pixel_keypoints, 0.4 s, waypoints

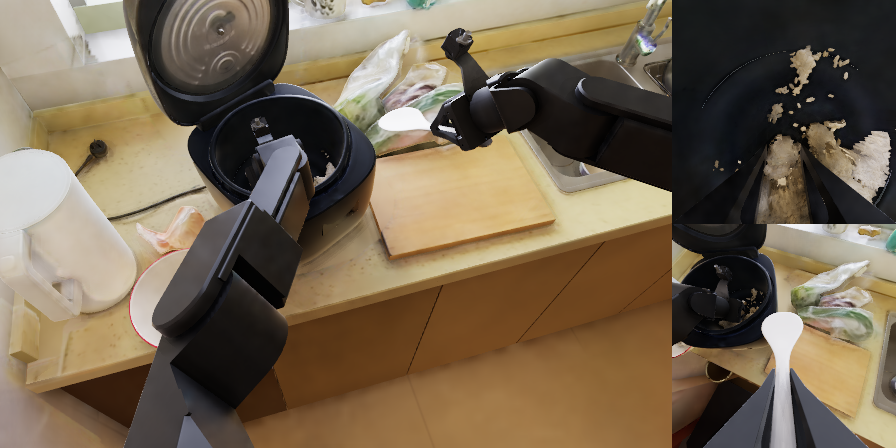R 151 -140 691, -45 4 89, 77 -50 40, 16. L -104 -62 891, -12 21 97, 91 -36 18, 38. Camera 773, 0 -56 -83

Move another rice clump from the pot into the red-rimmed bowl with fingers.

R668322500600359505609350495 L443418501457442500431457501
